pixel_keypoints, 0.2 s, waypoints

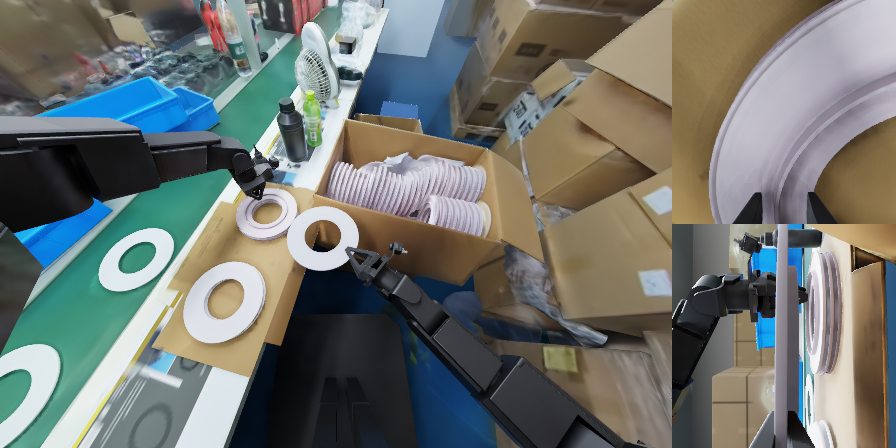R 36 72 495, -75 -57 34, 0 51 86, 4. L -264 -97 632, -2 50 87, 65 67 -37, 20. Base. Camera 543, 0 -50 -87

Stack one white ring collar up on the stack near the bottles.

R552586500514539507513542493 L408413481427463479419449486
